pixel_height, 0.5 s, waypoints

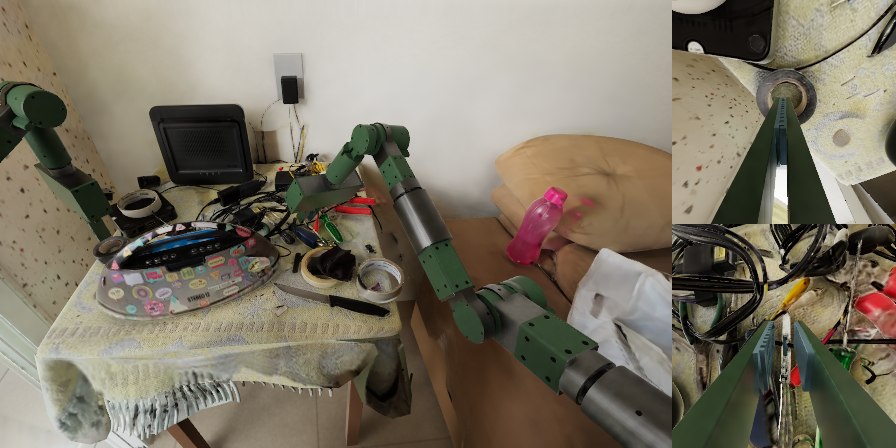R -74 477 610, -43 84 33, 80 18 57, 18. L -500 451 515, -1 100 1, 82 1 -57, 0. Base. Head 0 40. Camera 509, 0 64 77, 100 0 0

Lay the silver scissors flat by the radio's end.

R305220018500500500498 L102233059500500500500
